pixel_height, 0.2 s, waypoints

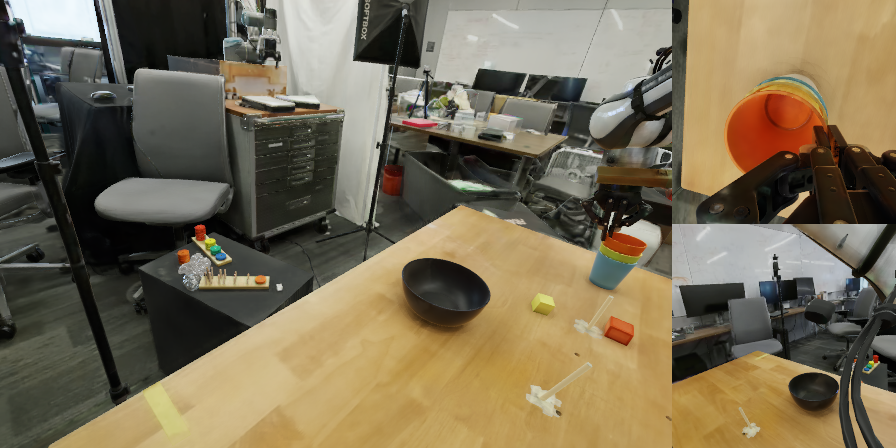R 676 316 683, 14 98 -11, -84 17 52, 4. Camera 440, 4 45 89, 100 -9 0

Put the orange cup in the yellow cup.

R605238118503500502499
